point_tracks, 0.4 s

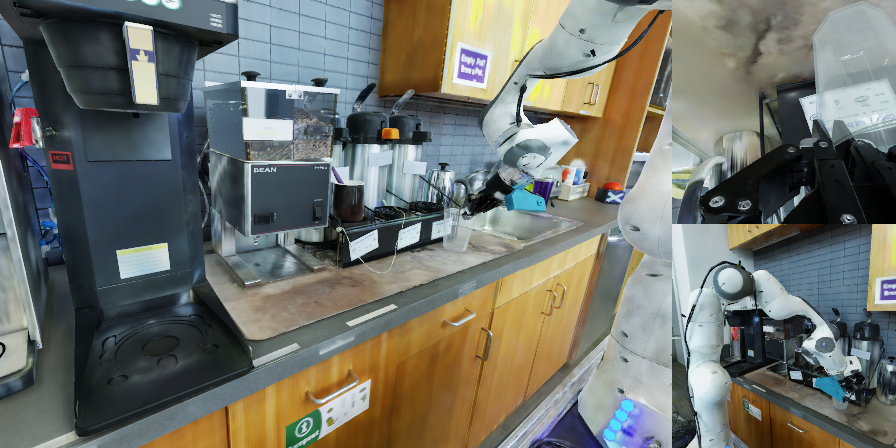R 401 -27 1020, -40 57 72, -88 -2 -47, 10. Camera 350, 4 -96 -28
0: (496.8, 190.0, 0.934)
1: (471.0, 215.5, 1.027)
2: (464.1, 215.1, 1.013)

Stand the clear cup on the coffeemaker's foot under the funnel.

0: (502.5, 179.4, 0.912)
1: (474.4, 206.3, 1.003)
2: (469.8, 205.9, 0.994)
